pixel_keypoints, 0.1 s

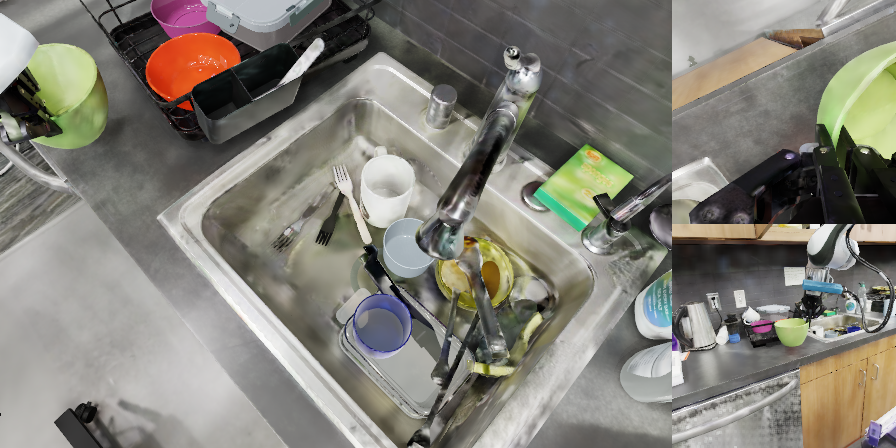R -368 -127 552, -7 27 96, -34 -91 23, 9. Camera 560, 0 -45 -89

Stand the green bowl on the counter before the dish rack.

R151257541215351534213332530
